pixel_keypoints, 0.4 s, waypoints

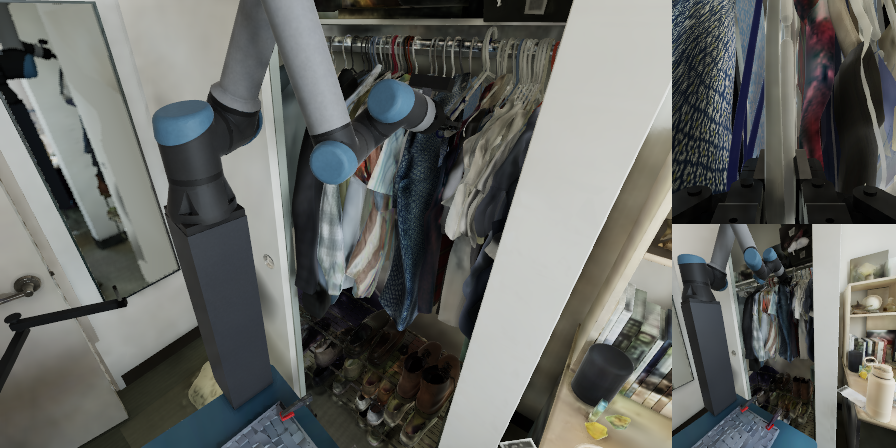R 274 -244 840, 63 -6 77, 74 35 -57, 10. Camera 996, 0 -85 -52

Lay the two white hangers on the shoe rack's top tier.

R569244292582307322590309326
